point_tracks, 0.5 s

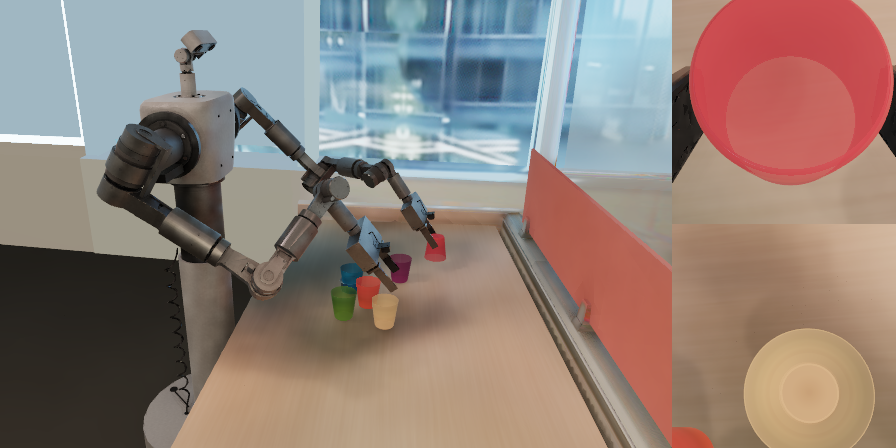R 160 150 1497, 61 74 26, -15 44 -89, 94. L 348 60 1876, 55 82 16, -23 33 -91, 62. Camera 808, 0 -94 -34
0: (367.2, 246.0, 1.465)
1: (393.7, 266.9, 1.547)
2: (391.4, 288.0, 1.446)
10: (416.3, 213.1, 1.857)
11: (433.5, 245.2, 1.838)
12: (434.9, 236.9, 1.913)

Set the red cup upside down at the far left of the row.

0: (364.3, 253.8, 1.472)
1: (385.7, 276.7, 1.560)
2: (390.0, 294.7, 1.453)
10: (416.5, 213.1, 1.860)
11: (433.8, 244.1, 1.849)
12: (435.0, 237.6, 1.907)
